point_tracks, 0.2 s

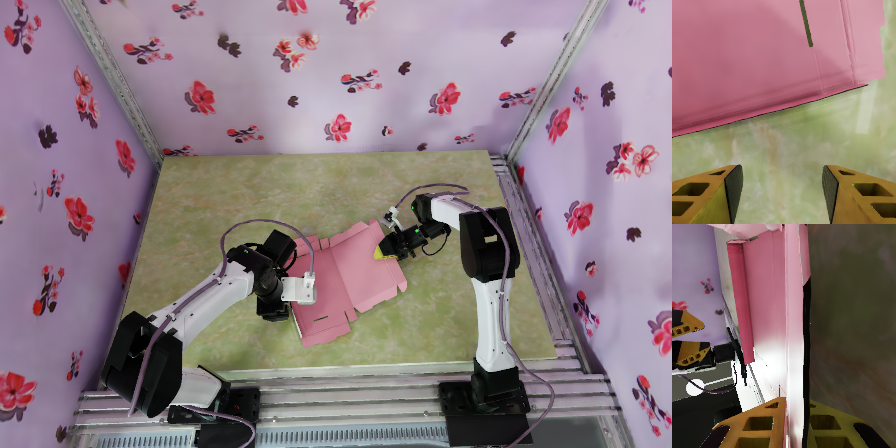R 114 88 1060, -85 48 19, 40 37 84, 2. L -130 190 940, 15 47 87, 6 87 -49, 45. Camera 986, 1 -55 -84
0: (417.3, 235.4, 1.037)
1: (376.6, 255.3, 1.051)
2: (379.0, 257.7, 1.069)
10: (267.0, 286.2, 0.836)
11: (282.2, 316.3, 0.924)
12: (282.3, 290.0, 0.956)

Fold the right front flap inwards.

0: (417.3, 235.4, 1.037)
1: (376.7, 255.4, 1.052)
2: (379.0, 257.6, 1.069)
10: (272.4, 295.6, 0.840)
11: (281.7, 324.7, 0.930)
12: (287.9, 298.1, 0.960)
